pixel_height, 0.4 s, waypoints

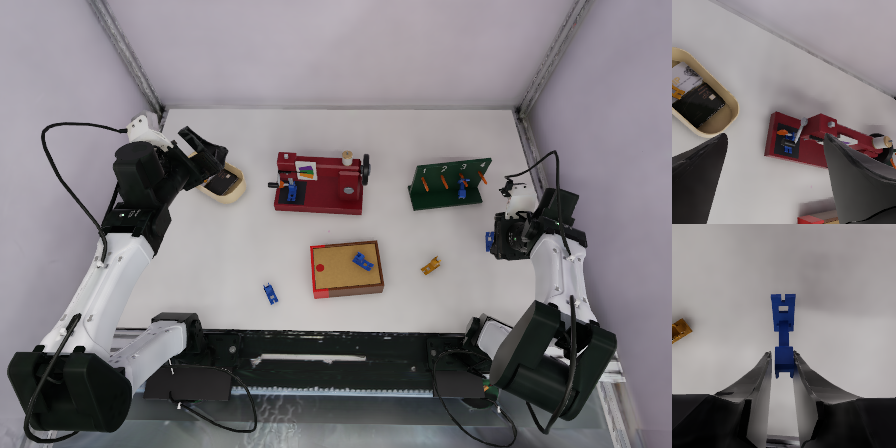R 366 783 365, -5 84 54, 100 0 9, 14. L -285 616 497, 11 30 95, 86 -51 6, 82. Camera 874, -1 88 48, 100 1 0

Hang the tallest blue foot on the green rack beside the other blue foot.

R498224099552496505486 L204158259
